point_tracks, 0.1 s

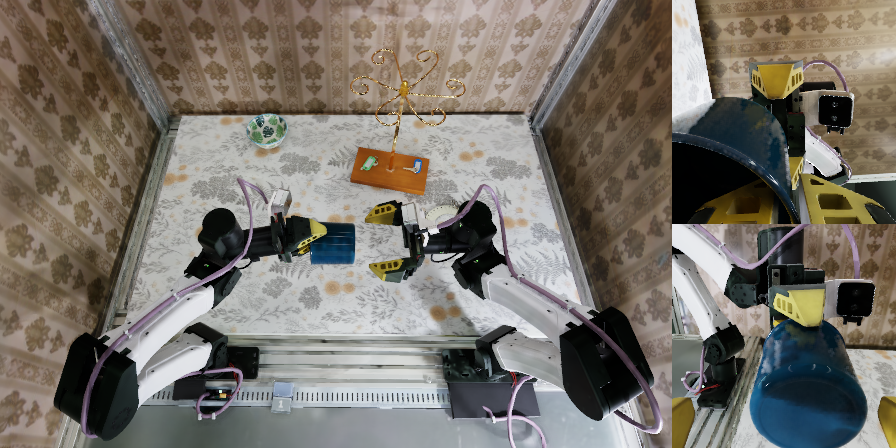R 70 34 780, -100 4 -1, -4 -88 48, 92. L -29 17 784, 99 -16 4, -3 -46 -89, 7. Camera 966, -2 -49 -87
0: (435.5, 239.4, 0.781)
1: (375.3, 269.3, 0.754)
2: (370.5, 216.4, 0.807)
10: (258.4, 242.8, 0.778)
11: (320.2, 229.6, 0.772)
12: (321.1, 235.8, 0.796)

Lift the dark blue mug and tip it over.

0: (422.3, 239.1, 0.787)
1: (360.1, 265.8, 0.763)
2: (359.5, 214.0, 0.819)
10: (258.3, 242.7, 0.778)
11: (320.3, 230.4, 0.775)
12: (321.0, 235.0, 0.793)
